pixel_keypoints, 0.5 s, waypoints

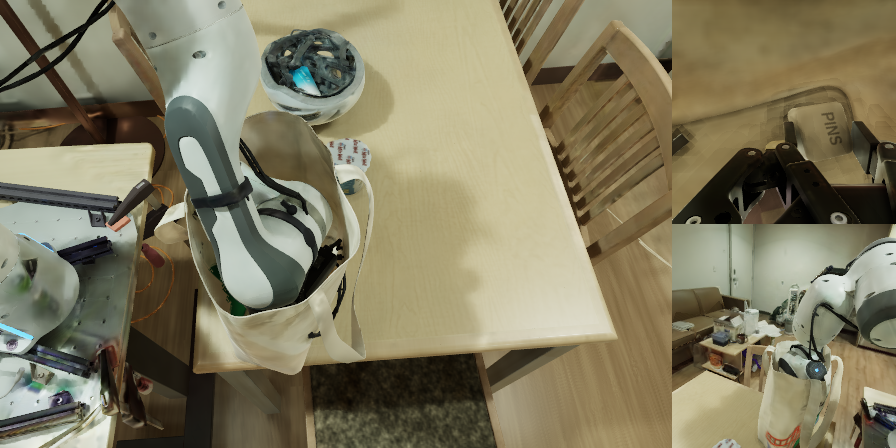R -87 204 823, 20 78 59, -49 60 -63, 46. Camera 852, -1 -47 -88

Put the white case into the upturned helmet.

R416529416443587431429600473
